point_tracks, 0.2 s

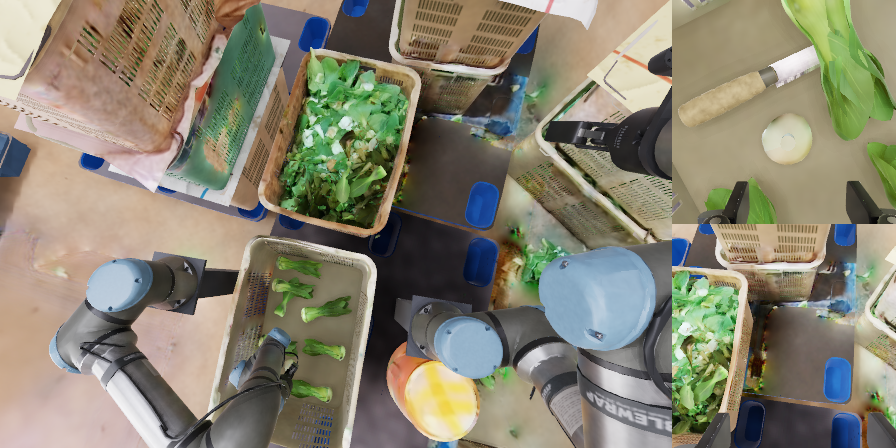R 378 -135 467, 11 -31 94, 99 16 -7, 88. L -191 605 1212, 3 16 99, 57 -81 11, 65. Camera 1533, -6 -18 -98
0: (646.1, 140.8, 0.354)
1: (544.0, 132.3, 0.471)
2: (615.8, 142.0, 0.464)
10: (282.5, 385.2, 1.093)
11: (294.7, 364.9, 1.217)
12: (282.2, 383.3, 1.207)

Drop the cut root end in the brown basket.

0: (646.1, 140.7, 0.354)
1: (543.9, 132.3, 0.471)
2: (615.8, 142.0, 0.464)
10: (282.6, 383.2, 1.110)
11: (294.6, 363.4, 1.233)
12: (282.3, 381.6, 1.224)
